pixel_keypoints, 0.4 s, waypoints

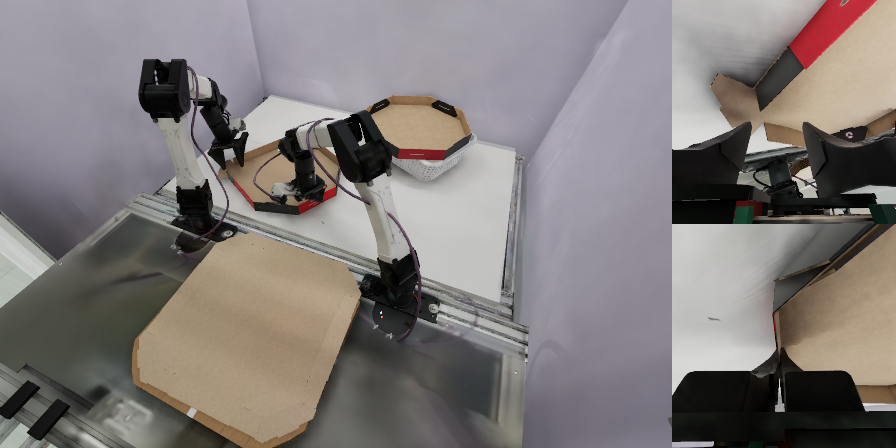R -57 -77 1031, 2 68 73, -60 -58 55, 1. L -360 -210 1125, 25 69 68, 96 -9 -27, 70. Camera 735, 0 -67 -74

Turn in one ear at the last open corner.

R480419500483466503482463497 L385376524414416522390421524
